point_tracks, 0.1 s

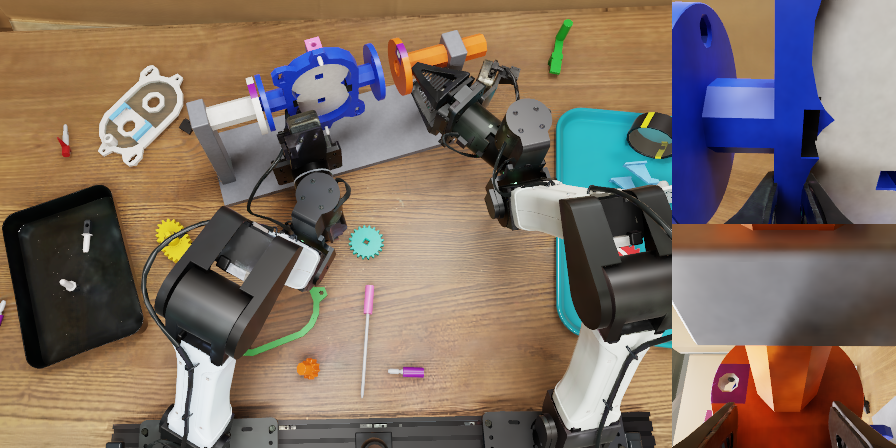R 121 -213 828, -71 -66 24, 2 31 95, 45. L -64 -163 852, -29 -91 30, 96 -29 4, 13. Camera 908, -2 -33 -94
0: (480.7, 130.2, 0.800)
1: (420.7, 66.6, 0.797)
2: (415.5, 91.3, 0.859)
10: (315.7, 187.2, 0.816)
11: (304.0, 113.8, 0.853)
12: (283.1, 120.0, 0.852)

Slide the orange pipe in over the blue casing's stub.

0: (471.1, 133.0, 0.798)
1: (411.3, 69.1, 0.797)
2: (406.9, 93.6, 0.858)
10: (314.1, 188.0, 0.816)
11: (296.7, 116.2, 0.853)
12: (284.1, 120.2, 0.852)
